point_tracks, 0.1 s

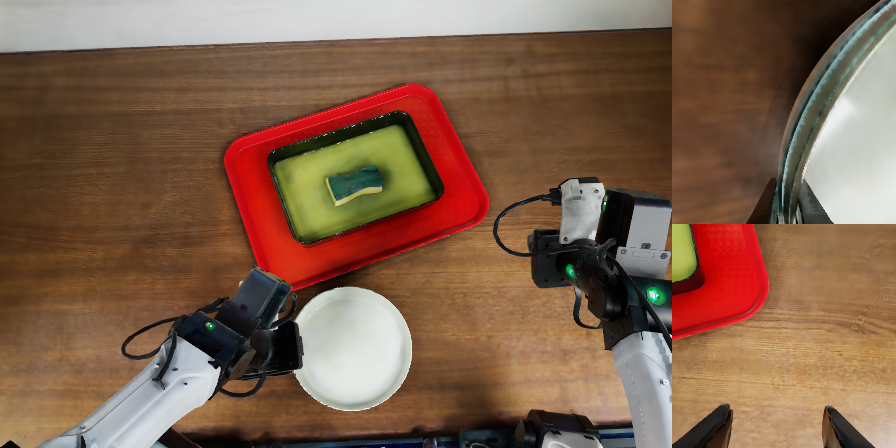R 289 25 757, -3 -22 98, 100 -6 2, 42. L -68 198 836, 35 29 89, 92 -26 -28, 9. Camera 889, 0 -37 -93
0: (590.7, 268.6, 0.640)
1: (526.0, 243.6, 0.756)
2: (571.2, 240.9, 0.757)
10: (252.0, 348.7, 0.729)
11: (299.7, 354.2, 0.832)
12: (282.4, 357.8, 0.840)

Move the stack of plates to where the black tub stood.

0: (590.7, 268.5, 0.640)
1: (526.0, 243.6, 0.756)
2: (571.2, 240.9, 0.757)
10: (248.7, 340.0, 0.681)
11: (300.5, 342.6, 0.784)
12: (288.1, 345.6, 0.790)
